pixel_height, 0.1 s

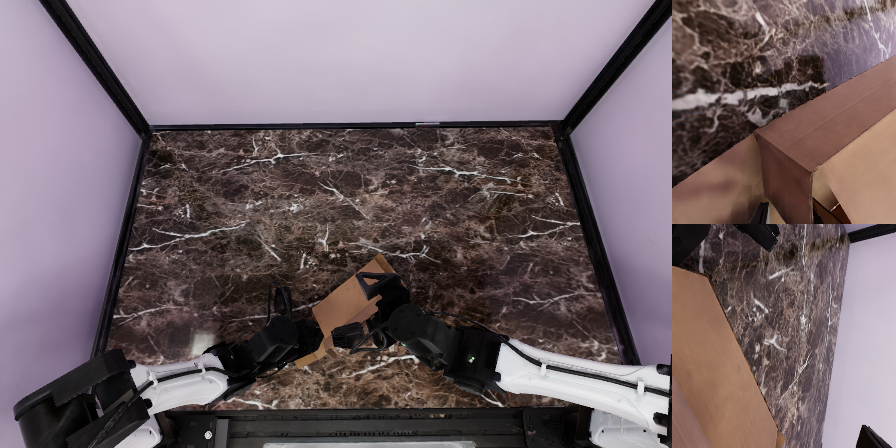R 50 747 198, -57 53 63, -14 -82 55, 86. L -41 878 156, 62 67 41, 67 -72 18, 15. Camera 908, -1 91 42, 100 1 0

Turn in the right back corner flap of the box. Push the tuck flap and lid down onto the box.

R367297153496501499501 L320330033501500498499
